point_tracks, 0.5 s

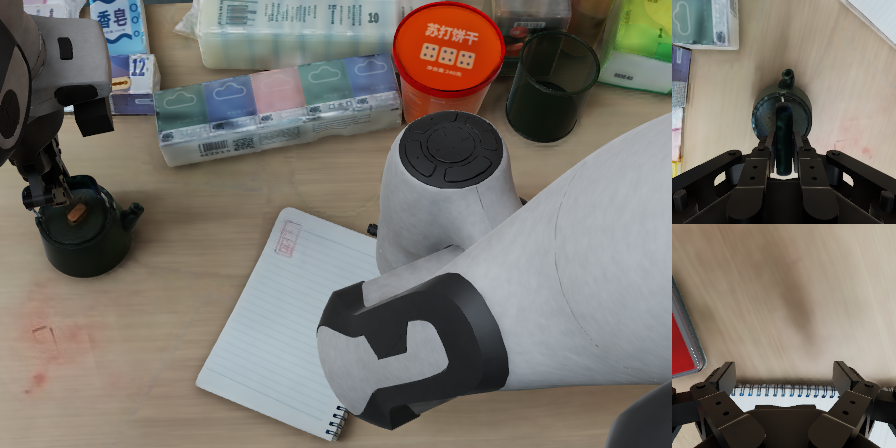R 78 96 909, 0 45 89, -37 83 -42, 85. L -263 -39 871, 0 44 90, 24 87 -43, 15. Camera 898, 0 -44 -90
0: (425.2, 273.3, 0.802)
1: (432.8, 276.8, 0.931)
2: (397.0, 370.6, 0.887)
10: (15.6, 111.6, 0.763)
11: (57.5, 197.9, 0.863)
12: (53.5, 166.2, 0.878)

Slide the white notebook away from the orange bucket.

0: (418.1, 285.5, 0.837)
1: (426.3, 285.8, 0.966)
2: (389.8, 376.4, 0.923)
10: (-1.6, 78.5, 0.723)
11: (43.3, 165.9, 0.827)
12: (41.0, 147.0, 0.835)
